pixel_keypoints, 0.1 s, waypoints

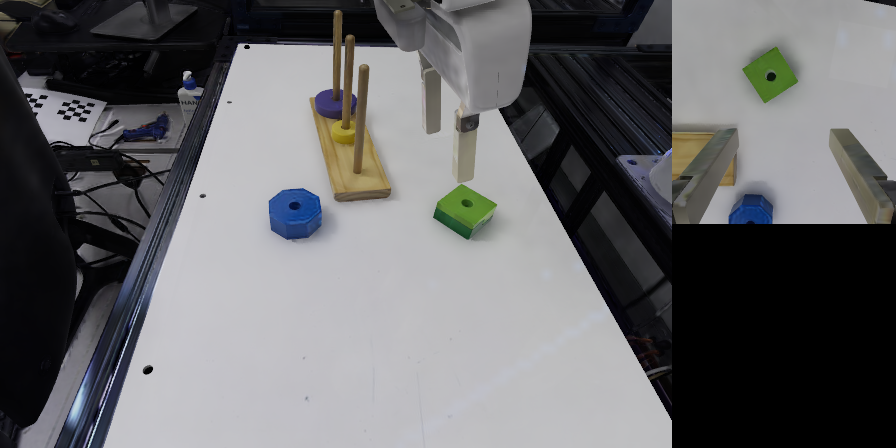R 123 -90 456, 19 66 72, 19 70 -69, 78. Camera 410, 3 -69 -72

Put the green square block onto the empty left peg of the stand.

R613259533595366529639438541
